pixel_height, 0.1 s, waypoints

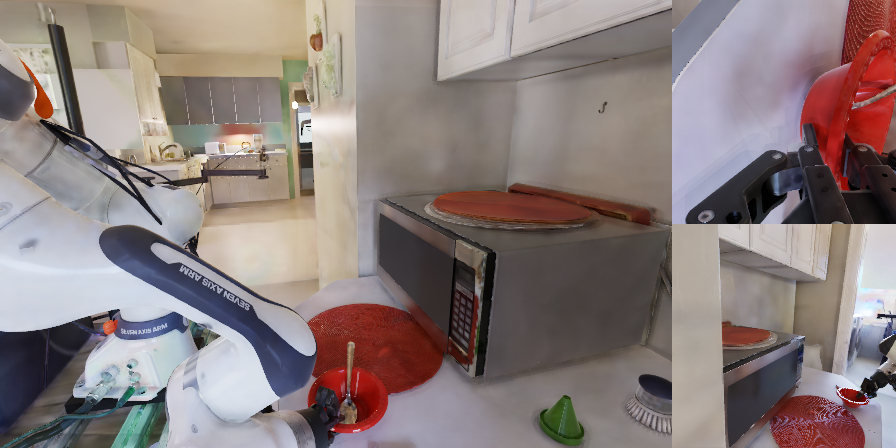R -10 496 461, 36 57 74, 25 -82 51, 18. Camera 526, -1 27 96, 100 2 0

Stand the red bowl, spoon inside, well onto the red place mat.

R335415050500500500501
